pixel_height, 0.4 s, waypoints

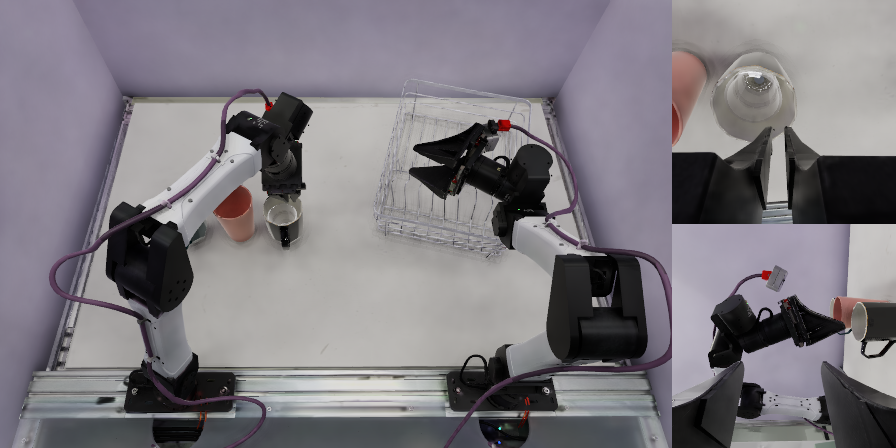R 157 696 526, -83 0 56, -1 100 -2, 63. L -88 803 518, 8 93 36, 100 -9 -1, 11. Camera 968, 0 87 49, 100 -1 0

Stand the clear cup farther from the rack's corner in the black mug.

R420159271499500500499 L243196233520498509499
